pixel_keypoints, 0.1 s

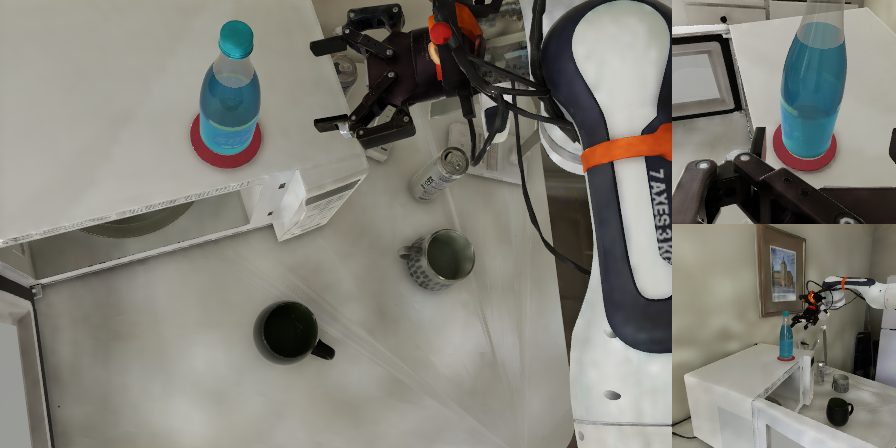R -25 -148 597, -96 13 27, -6 -97 24, 88. Camera 982, 23 -25 -94

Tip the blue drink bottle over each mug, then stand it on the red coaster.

done
